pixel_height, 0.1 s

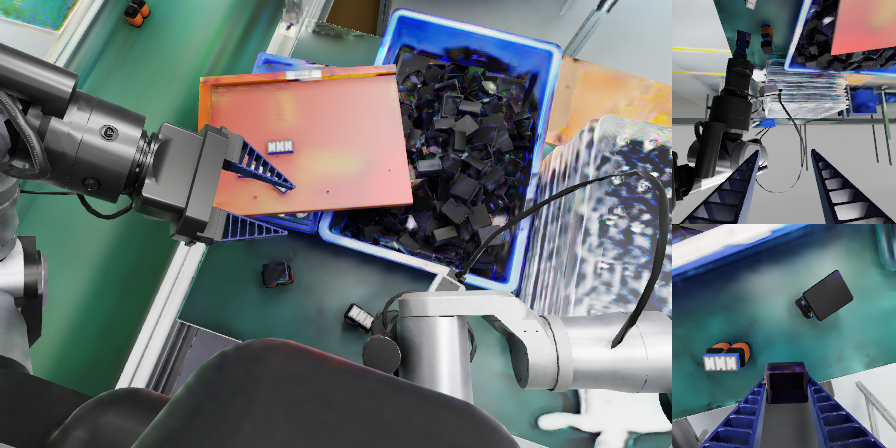R 111 736 48, 8 98 16, 84 2 -55, 41. L -60 471 177, 81 57 -11, 13 0 99, 53. Camera 835, 0 95 32, 100 0 0

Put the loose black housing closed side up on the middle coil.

R401325144506491512488 L281209364500500500501
